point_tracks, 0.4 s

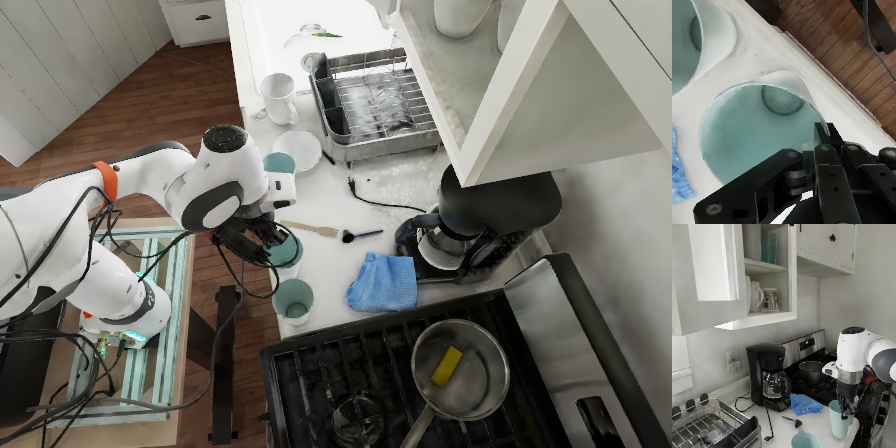R -151 42 970, 7 52 85, -82 -46 34, 3. Camera 1017, 1 -45 -89
0: (256.9, 214.2, 0.867)
1: (272.7, 245.1, 0.966)
2: (265.1, 240.3, 0.974)

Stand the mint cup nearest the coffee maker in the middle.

0: (257.1, 217.8, 0.875)
1: (273.9, 247.8, 0.974)
2: (267.3, 243.6, 0.981)
